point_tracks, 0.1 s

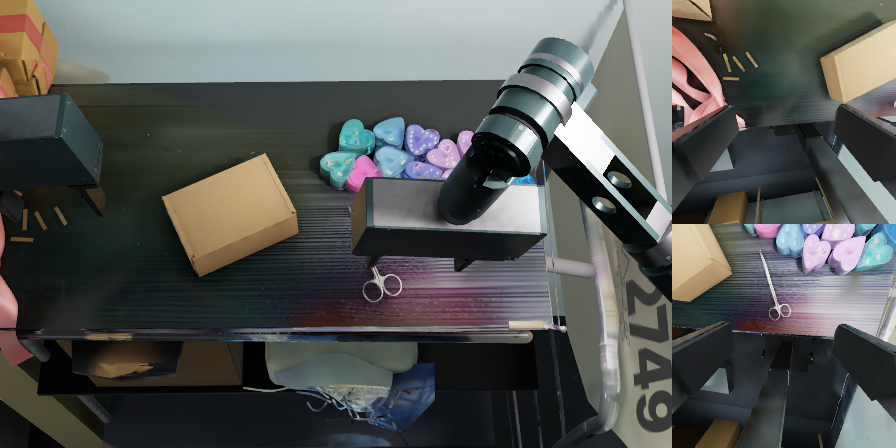R 78 30 883, -13 29 95, 99 4 13, 80. L -280 -21 904, 14 43 89, 99 -7 -12, 79. Camera 947, 0 -42 -91
0: (446.9, 218.1, 0.770)
1: (365.8, 253.2, 0.877)
2: (466.0, 257.0, 0.889)
10: (-1.6, 141.8, 0.797)
11: (102.8, 199.9, 0.898)
12: (8.0, 206.9, 0.910)

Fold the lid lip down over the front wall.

done
